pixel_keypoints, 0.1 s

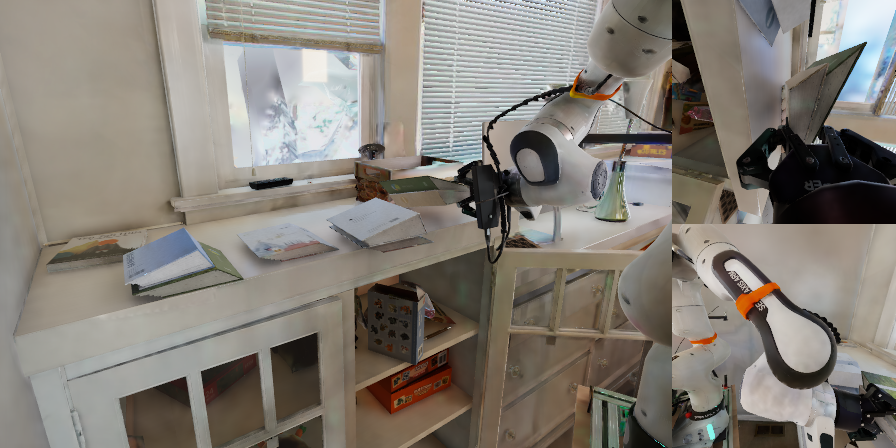R 296 -81 978, -51 -1 86, -14 -99 -10, 44. Camera 277, -3 -96 -27

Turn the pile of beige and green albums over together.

R651458516615487513610442515
